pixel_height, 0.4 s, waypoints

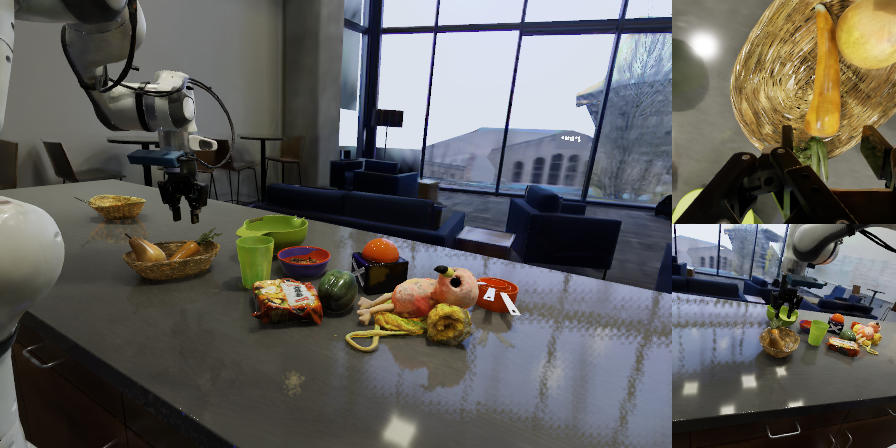R -370 253 944, 3 100 1, -93 3 37, 54. Camera 387, 1 26 97, 100 -4 0

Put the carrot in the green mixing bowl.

R185253039499513504501
